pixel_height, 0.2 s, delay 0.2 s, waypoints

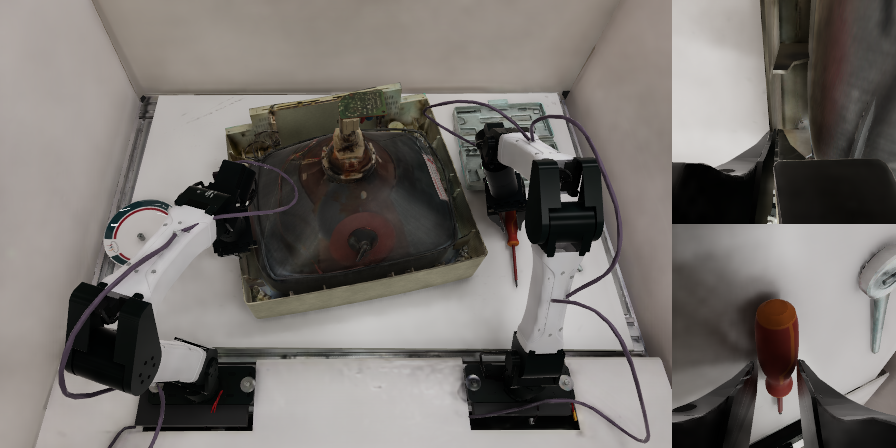R 386 941 521, 41 91 -10, 90 -42 -8, 30. L -204 860 416, -8 94 32, 98 1 20, 4. Camera 964, -1 87 48, 100 1 0

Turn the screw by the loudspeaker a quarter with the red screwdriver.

R515217047499499500470 L240251102500499500496
